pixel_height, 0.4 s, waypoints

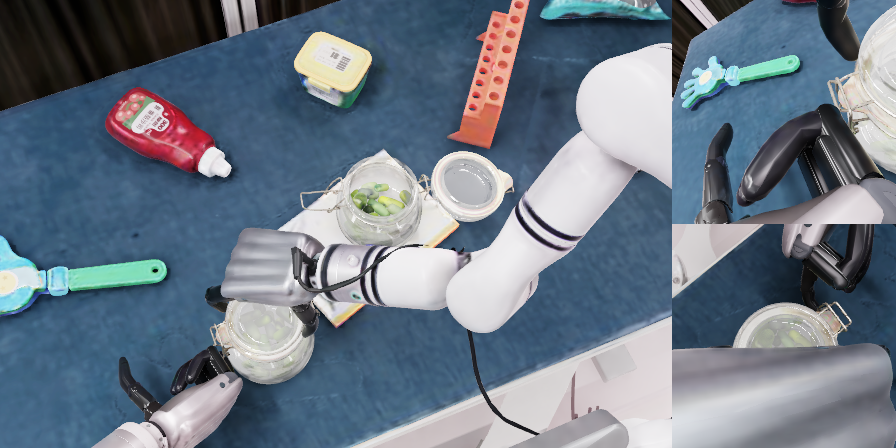R -77 929 324, -10 94 -33, -96 -1 28, 88, tips -18 77 136, -29 150 144, -26 81 86, -41 79 74, -58 83 60. L -187 976 288, -44 59 68, 89 41 22, 103, tips 6 68 145, 15 157 148, 22 81 90, 34 79 73, 52 87 62. Camera 1030, 0 90 43, 100 0 0

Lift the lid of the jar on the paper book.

R267316102500500500489i500500500 L153359077501500500500
